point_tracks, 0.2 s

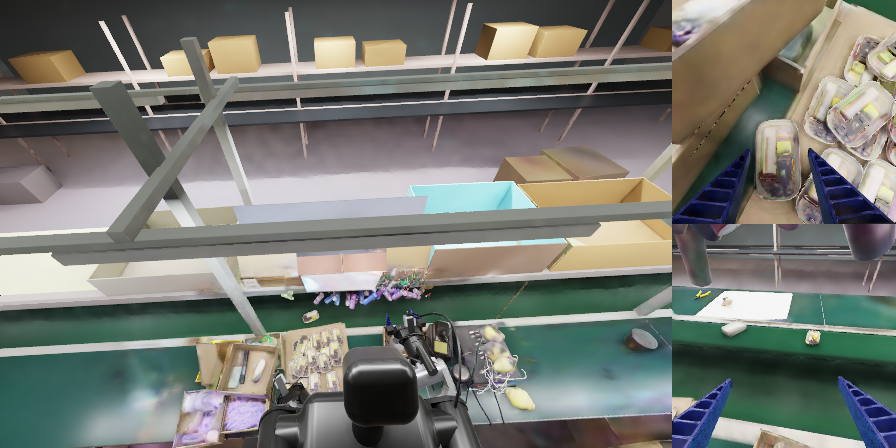R 279 396 1146, -19 -49 85, 98 -18 11, 103. L -212 719 1121, -35 20 91, 79 -46 41, 59. Camera 1337, -3 -70 -71
0: (410.4, 336.2, 1.044)
1: (385.5, 316.1, 1.139)
2: (411.8, 310.1, 1.153)
10: (292.7, 401.1, 1.012)
11: (294.9, 382.8, 1.137)
12: (279.2, 395.9, 1.105)

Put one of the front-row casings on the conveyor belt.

10: (294.4, 404.7, 1.020)
11: (296.4, 385.2, 1.145)
12: (280.6, 397.8, 1.114)
